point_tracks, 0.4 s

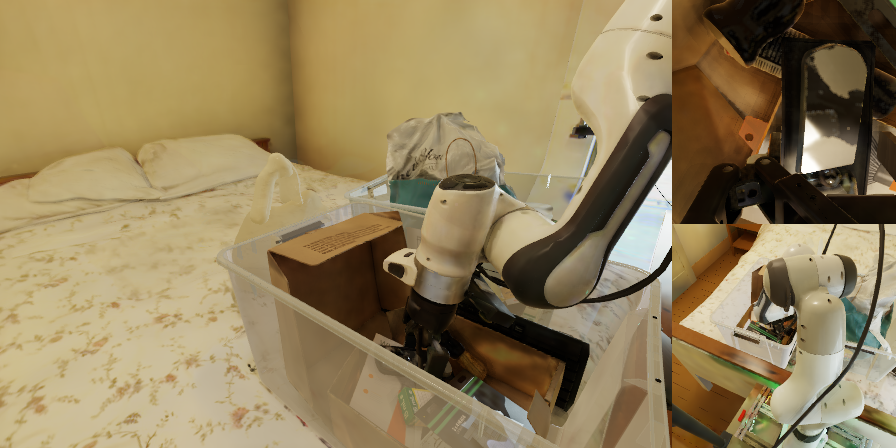R 140 252 583, -11 90 42, 6 43 -90, 73. Camera 449, -2 -91 -41
0: (429.9, 312.3, 0.532)
1: (407.3, 345.0, 0.625)
2: (421.9, 388.0, 0.541)

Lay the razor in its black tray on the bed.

0: (425.4, 313.5, 0.534)
1: (403.6, 344.3, 0.629)
2: (417.0, 387.8, 0.546)
